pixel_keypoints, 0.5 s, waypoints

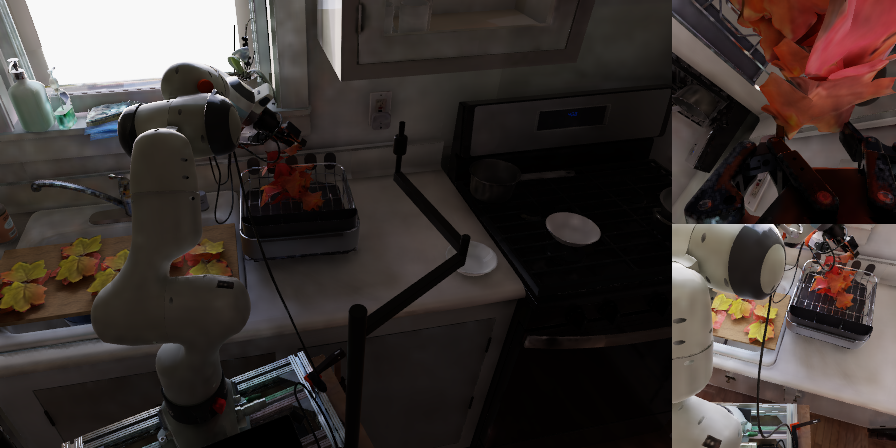R -116 -241 1519, 68 42 60, -65 -4 76, 57. Camera 936, 1 -79 -61

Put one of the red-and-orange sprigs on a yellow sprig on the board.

R376350410413393419402389415
